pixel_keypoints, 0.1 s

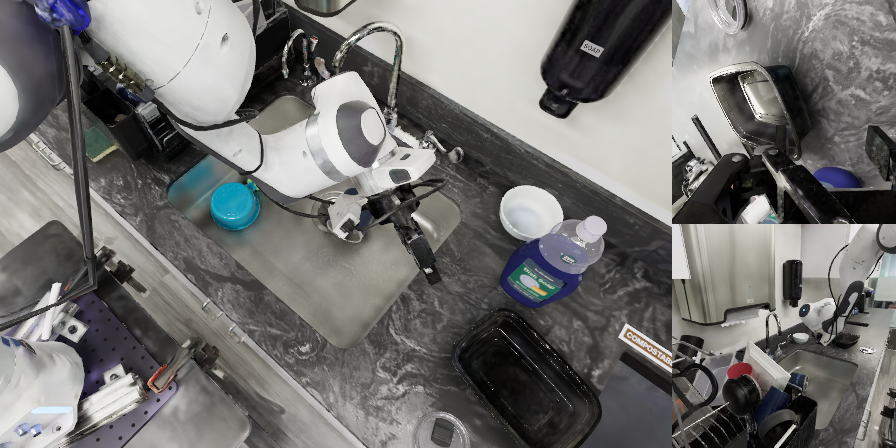R 156 79 727, 47 84 27, -7 -27 96, 61. Camera 781, 0 -46 -89

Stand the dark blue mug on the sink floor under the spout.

R557477482587583517577540512
